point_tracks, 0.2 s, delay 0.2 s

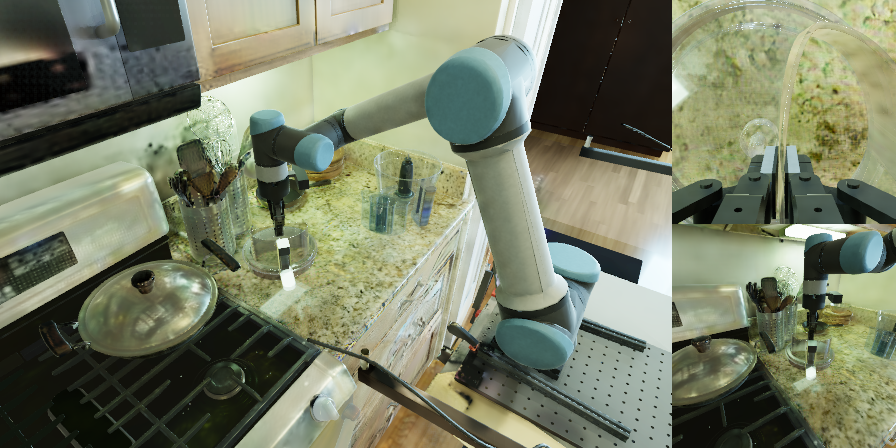R -146 12 1092, 1 82 58, 25 56 -79, 4. Camera 755, 0 -81 -59
0: (274.0, 187.8, 1.022)
1: (277.9, 225.9, 1.101)
2: (279.3, 231.2, 1.082)

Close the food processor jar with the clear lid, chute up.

0: (272.5, 175.1, 1.002)
1: (276.5, 215.1, 1.080)
2: (277.7, 219.5, 1.064)
